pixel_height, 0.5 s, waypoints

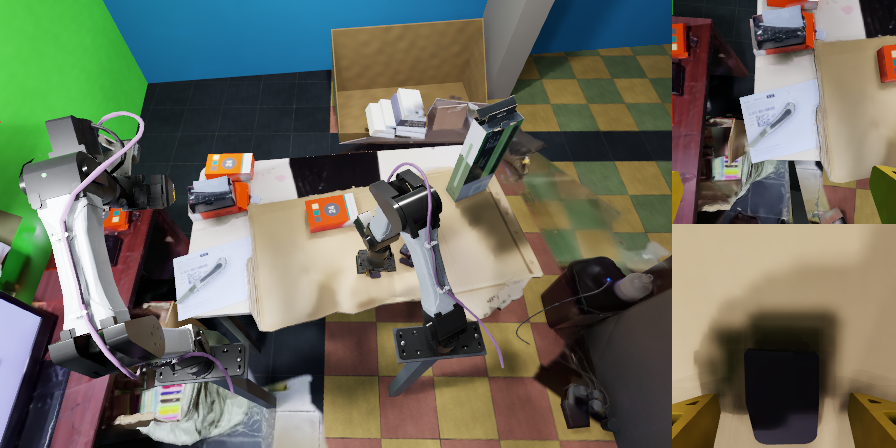R 99 1108 478, 0 100 5, 100 0 7, 62. L -405 624 430, -7 88 48, 99 2 11, 93. Camera 1136, -2 86 50, 100 2 0

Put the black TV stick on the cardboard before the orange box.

R382257097499516500501 L139196511
